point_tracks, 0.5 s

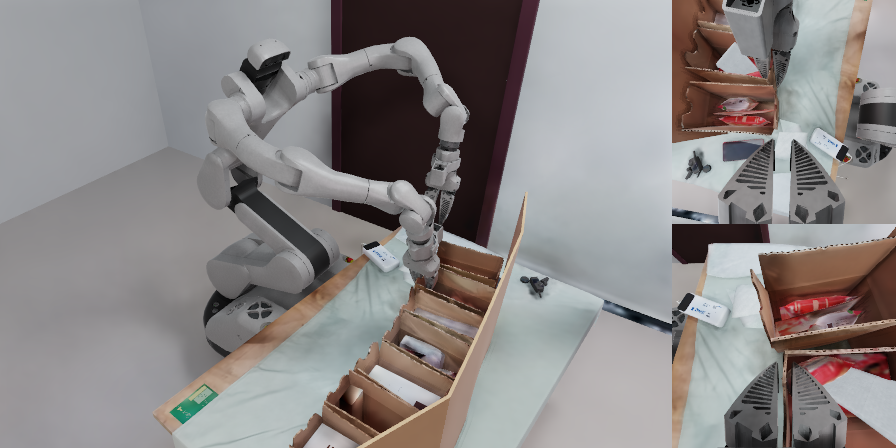R 270 191 1525, 18 65 74, 80 34 -49, 23. L 313 -7 1596, -10 91 40, -90 -25 36, 29. Base. Camera 1144, 0 -82 -57
0: (422.7, 263.4, 1.436)
1: (418.4, 284.0, 1.535)
2: (431.0, 289.7, 1.514)
10: (441.2, 186.2, 1.549)
11: (427.0, 219.8, 1.605)
12: (441.9, 223.7, 1.587)
base: (0.000, 0.000, 0.000)

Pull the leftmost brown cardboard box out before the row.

0: (422.5, 259.3, 1.427)
1: (417.5, 280.3, 1.526)
2: (431.2, 286.3, 1.504)
10: (441.1, 186.2, 1.549)
11: (426.7, 219.8, 1.605)
12: (441.9, 223.7, 1.587)
